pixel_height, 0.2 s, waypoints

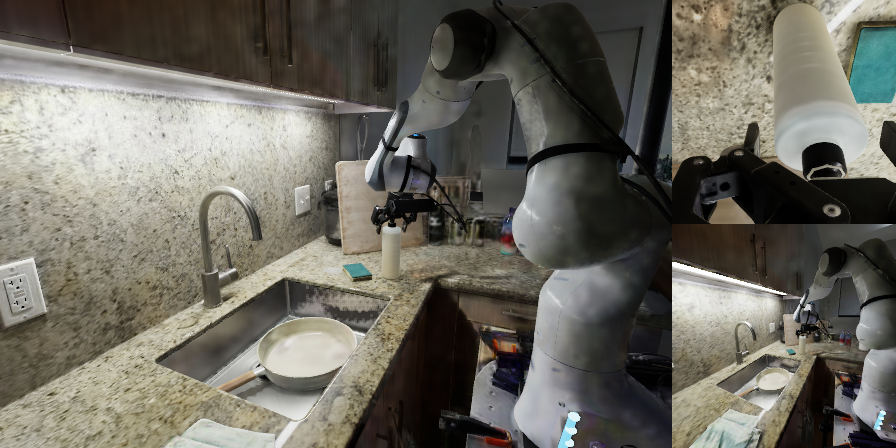R 179 316 1111, -10 92 38, -97 -1 -24, 87. Camera 476, 0 25 97, 100 2 0

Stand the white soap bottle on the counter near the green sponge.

R394218215500500500501
